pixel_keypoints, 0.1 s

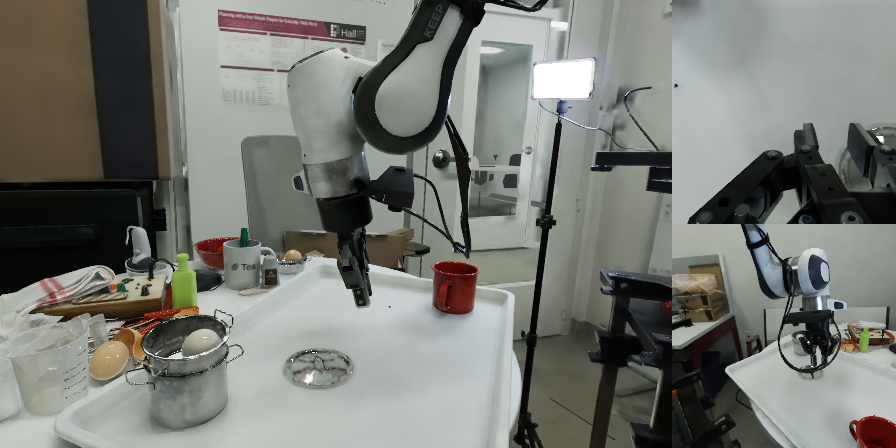R 41 108 617, 22 93 30, -18 34 -93, 30. Camera 323, 1 -98 -20

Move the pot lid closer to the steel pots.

R497516479515620469500645465
